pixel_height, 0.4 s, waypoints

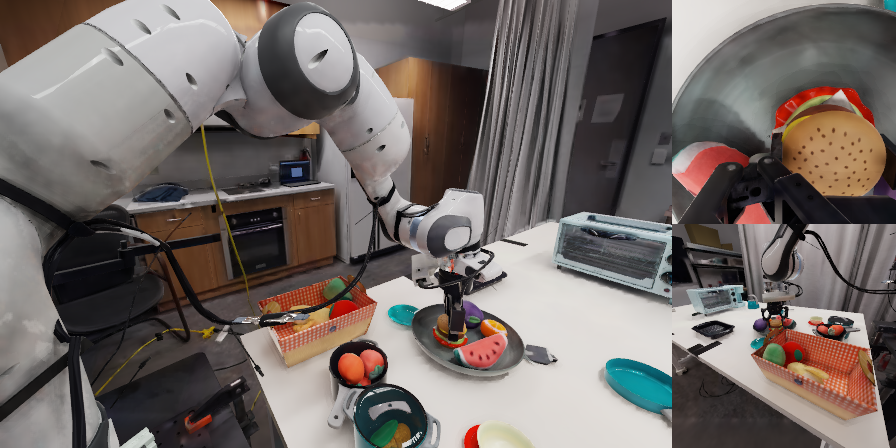R 269 445 578, 0 100 0, 25 0 97, 64. Camera 486, -1 28 96, 100 3 0

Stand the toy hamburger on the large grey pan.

R451328042500499501514
